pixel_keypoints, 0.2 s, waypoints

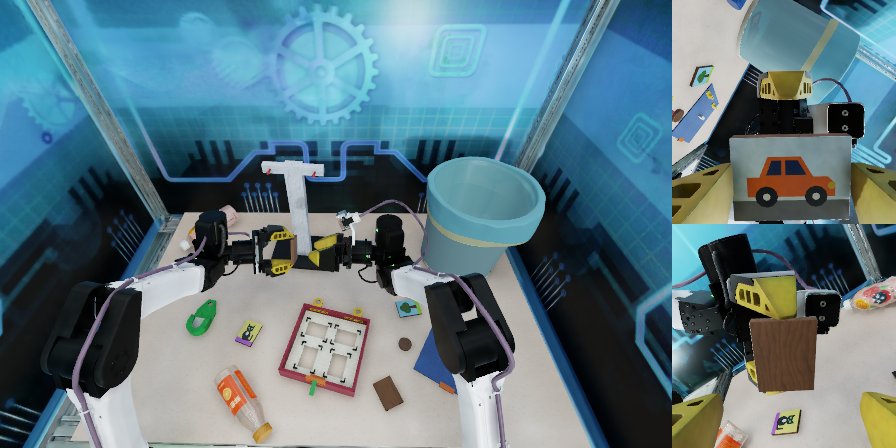R -48 65 779, -99 -4 9, 10 -23 97, 73. L -111 62 780, 97 -4 25, 2 -97 -24, 61. Camera 807, -1 -69 -72

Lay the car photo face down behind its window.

R527543500475550496482530505 L403543500454526506455550494
